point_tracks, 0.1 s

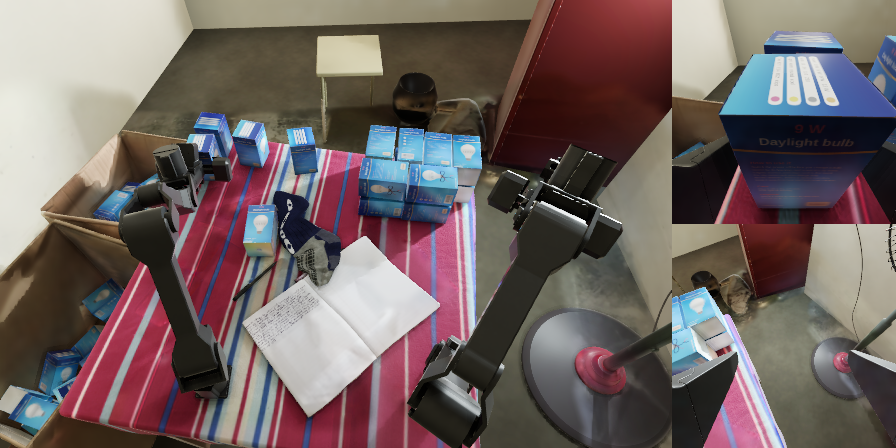R 371 -27 692, 48 -15 87, 80 49 -35, 86. L -363 -178 1093, 2 -56 83, 100 0 -2, 79. Camera 857, -3 -57 -82
0: (550.1, 217.9, 0.588)
1: (521.4, 194.1, 0.711)
2: (582.1, 223.3, 0.673)
10: (188.5, 179.3, 0.994)
11: (220.8, 158.7, 1.092)
12: (184.7, 158.7, 1.094)

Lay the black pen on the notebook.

0: (550.2, 217.9, 0.588)
1: (521.5, 194.0, 0.710)
2: (582.1, 223.2, 0.673)
10: (186.5, 180.4, 0.980)
11: (220.6, 159.5, 1.078)
12: (181.6, 159.5, 1.080)
